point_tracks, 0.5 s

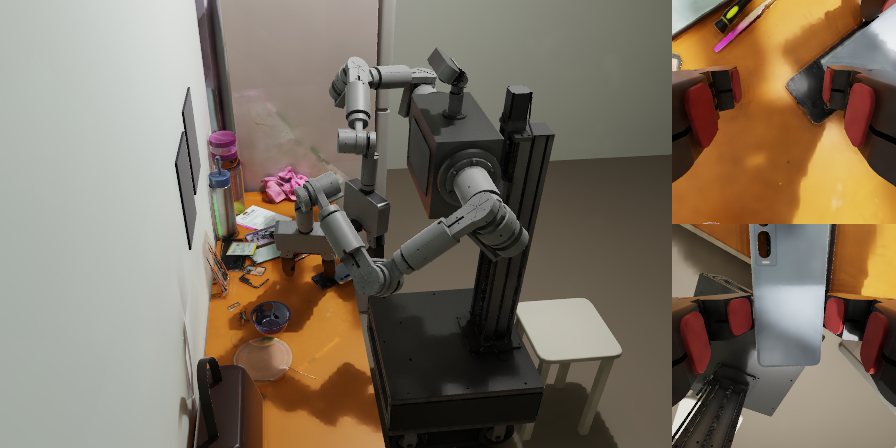R 81 136 2017, -5 82 57, -54 -50 67, 59. L -83 149 1969, 1 48 88, 99 10 -6, 106. Camera 1273, 0 -83 -56
0: (363.5, 235.9, 1.949)
1: (367.7, 272.3, 1.991)
2: (354.0, 259.2, 2.043)
10: (308.1, 254.2, 1.864)
11: (329.6, 272.7, 1.965)
12: (290.4, 268.7, 1.973)

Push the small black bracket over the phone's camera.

0: (363.5, 235.9, 1.949)
1: (366.8, 271.4, 1.994)
2: (354.9, 260.0, 2.040)
10: (306.7, 255.3, 1.862)
11: (328.2, 273.5, 1.963)
12: (289.0, 269.5, 1.971)
